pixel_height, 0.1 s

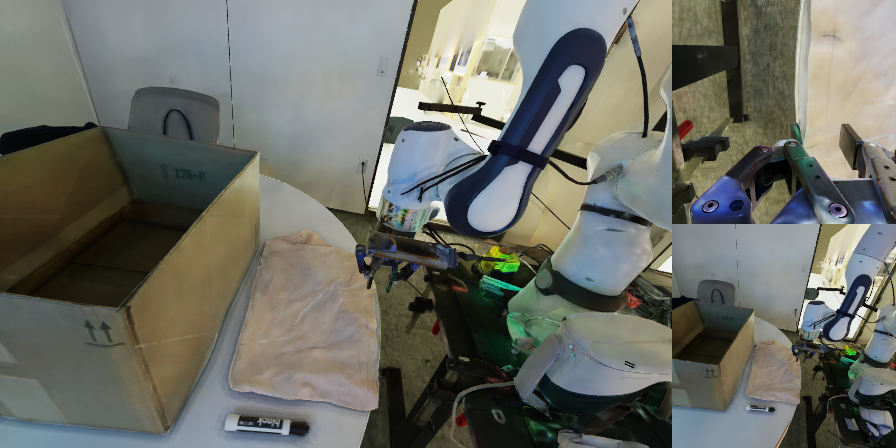R 157 420 443, 0 100 0, -99 0 10, 38. Camera 483, 8 53 85, 99 -14 0

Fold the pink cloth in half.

R377287054500500500500
